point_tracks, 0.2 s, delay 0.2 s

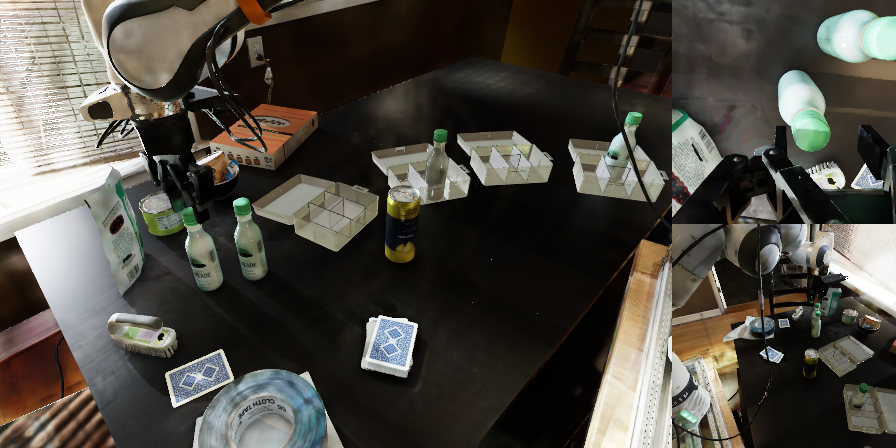R -233 -20 669, 6 80 59, 81 31 -50, 56. Camera 546, -3 -80 -60
0: (168.2, 142.0, 0.598)
1: (175.6, 204.4, 0.688)
2: (205.8, 218.4, 0.650)

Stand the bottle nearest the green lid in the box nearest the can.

0: (170.3, 151.9, 0.610)
1: (176.1, 210.8, 0.701)
2: (206.0, 226.0, 0.664)
